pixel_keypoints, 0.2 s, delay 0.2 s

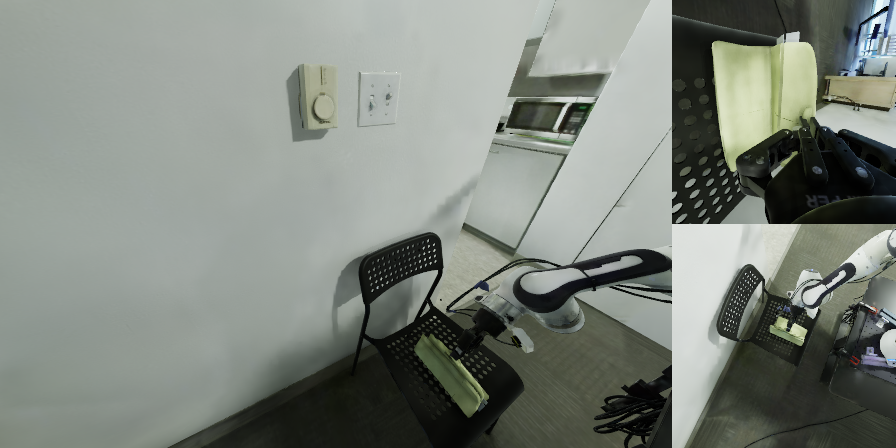R 361 398 647, -68 73 2, -58 -53 -62, 9. Camera 492, -1 -86 -51

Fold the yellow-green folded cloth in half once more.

R645652561619690527619687536
